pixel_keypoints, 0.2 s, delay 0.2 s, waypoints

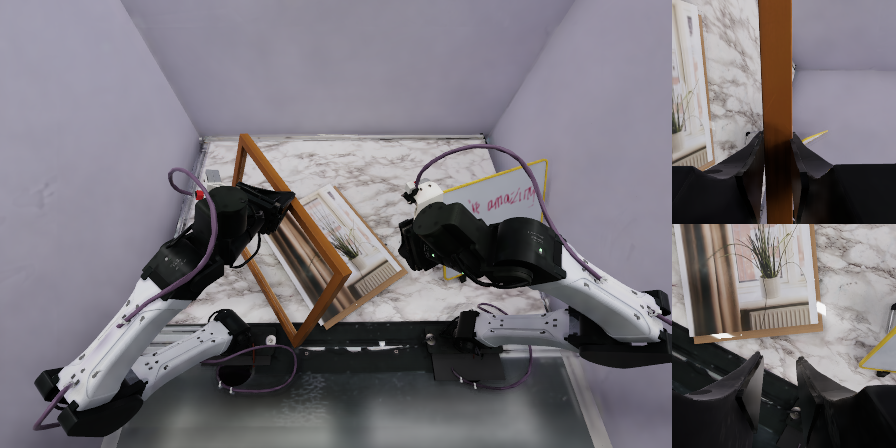R 150 48 609, -36 -19 91, 88 -39 27, 29. L -107 -56 615, 25 -61 75, 36 -67 -65, 20. Camera 853, 0 -49 -87

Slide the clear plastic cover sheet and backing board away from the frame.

R585577562549573564562562557 L393483528433429511432438493
